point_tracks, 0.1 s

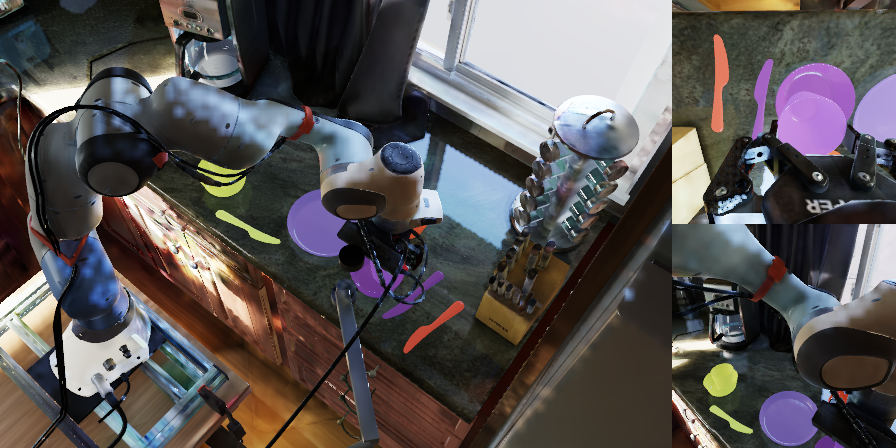R 112 71 1381, 1 53 85, -76 -54 35, 77. Camera 1292, 0 -55 -84
0: (392.4, 227.7, 1.280)
1: (407.4, 270.9, 1.364)
2: (371.0, 245.1, 1.398)

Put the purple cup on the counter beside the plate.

0: (387.9, 205.1, 1.252)
1: (394.9, 246.2, 1.343)
2: (373.1, 230.8, 1.363)
